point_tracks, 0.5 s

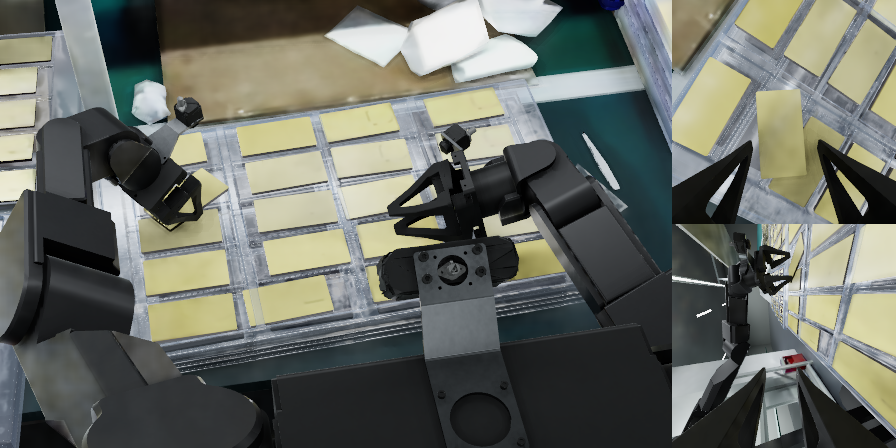R 76 -7 1344, -95 29 9, 25 58 78, 34. L -204 -34 1471, 36 37 86, 69 52 -51, 73. Camera 1170, 0 -62 -78
0: (500.3, 187.5, 1.333)
1: (396.3, 204.2, 1.323)
2: (405.9, 231.2, 1.365)
10: (128.0, 158.8, 1.369)
11: (199.4, 216.5, 1.448)
12: (154.5, 179.7, 1.495)

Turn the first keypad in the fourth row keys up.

0: (503.0, 183.2, 1.331)
1: (398.7, 199.7, 1.322)
2: (408.8, 227.1, 1.365)
10: (131.4, 157.4, 1.369)
11: (202.1, 215.7, 1.448)
12: (157.0, 178.9, 1.496)
